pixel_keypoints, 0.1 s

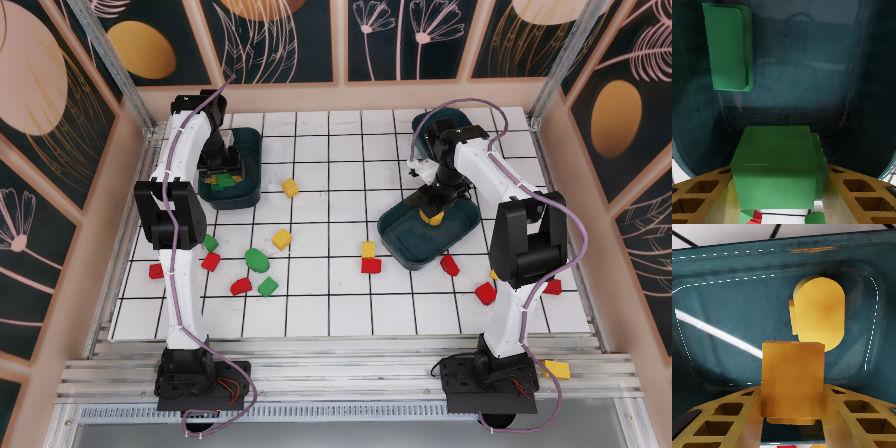R 239 -36 999, 1 48 88, 84 -48 25, 31. L -277 -115 1062, 2 48 88, 99 -10 3, 42. Camera 956, -2 -50 -87

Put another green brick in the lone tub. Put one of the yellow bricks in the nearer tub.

R623452528607493531613487523 L381406546397446542390446543
